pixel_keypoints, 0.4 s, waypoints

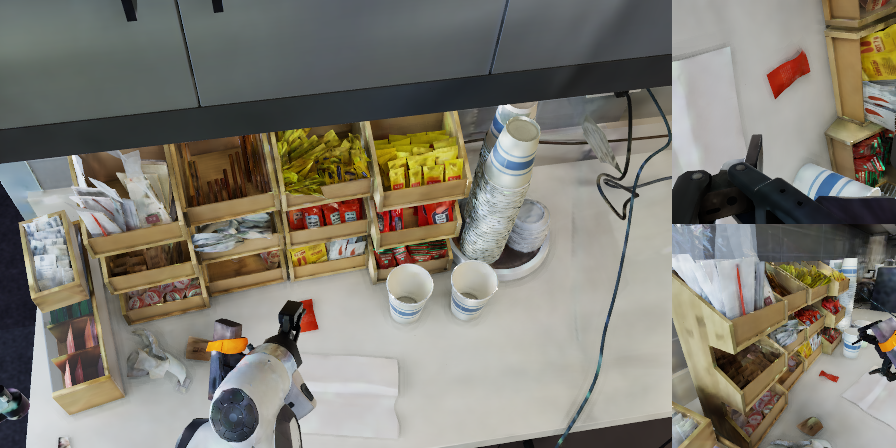R -67 196 1303, 21 -18 96, 11 -97 -20, 88. Camera 1323, 0 -55 -83

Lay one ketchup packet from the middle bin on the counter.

R445704499462712499467623498
